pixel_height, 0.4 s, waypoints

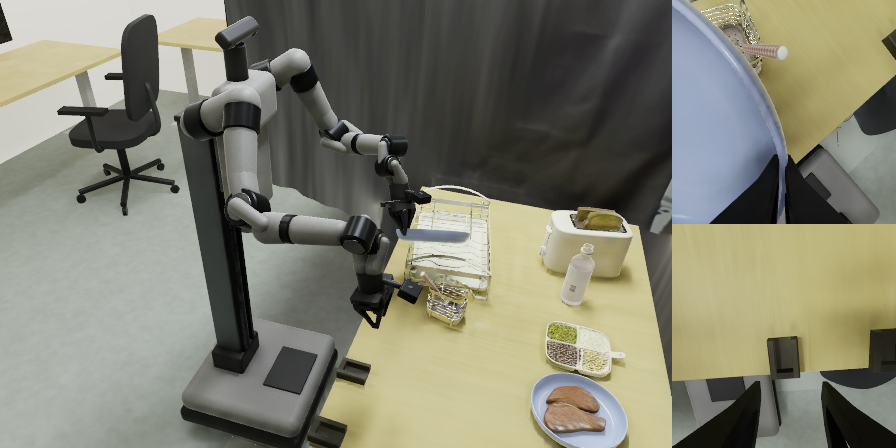R 95 844 857, 19 98 -8, -42 1 -91, 39. L 194 851 1207, 14 84 -52, -85 -16 -50, 3. Base. Camera 1076, 0 56 83, 100 0 0

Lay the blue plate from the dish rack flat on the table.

R378318232500500500499 L376231236524546484497 B500500500
